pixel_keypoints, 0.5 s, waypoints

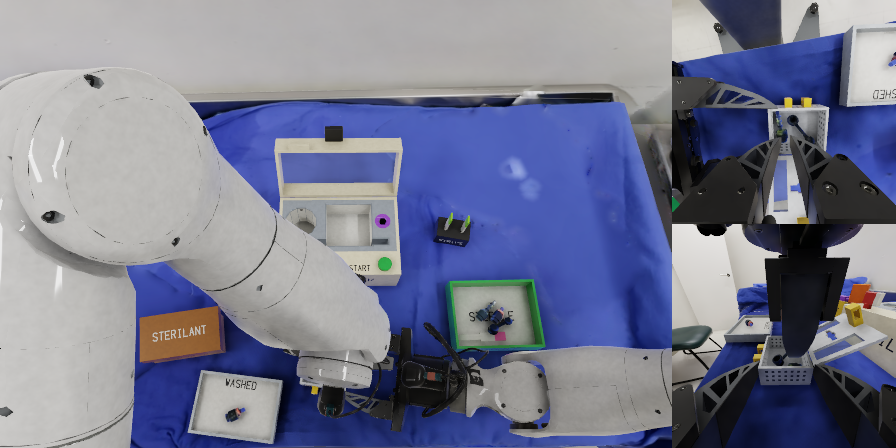R 22 232 772, -95 -4 31, 16 -92 37, 60. L 1 212 756, -1 37 93, -99 -15 5, 21. Camera 825, 0 -37 -93

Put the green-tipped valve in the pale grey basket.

R590735500512739510515700490 L495690459475699466516709465
